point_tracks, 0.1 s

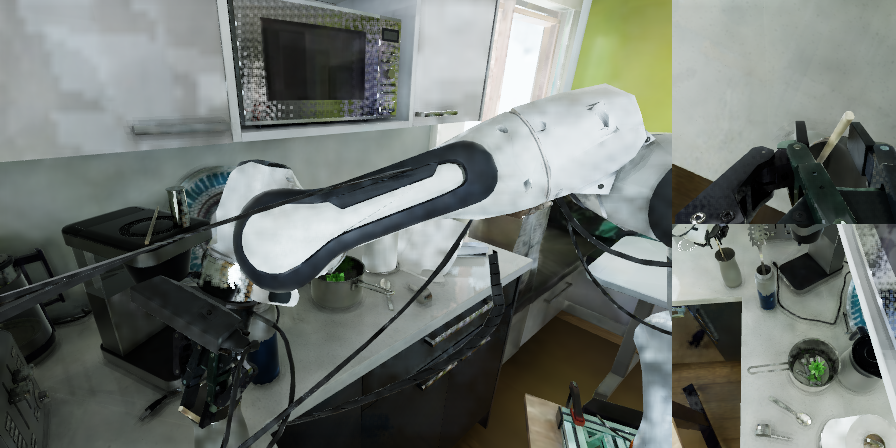R -188 253 444, -27 96 4, -87 -26 42, 35. Camera 586, -1 -93 -36
0: (221.3, 325.8, 0.439)
1: (212.5, 419.8, 0.432)
2: (184.8, 399.4, 0.455)

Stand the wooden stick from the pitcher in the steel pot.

0: (216.7, 328.6, 0.440)
1: (206.1, 422.7, 0.432)
2: (178.8, 401.1, 0.456)
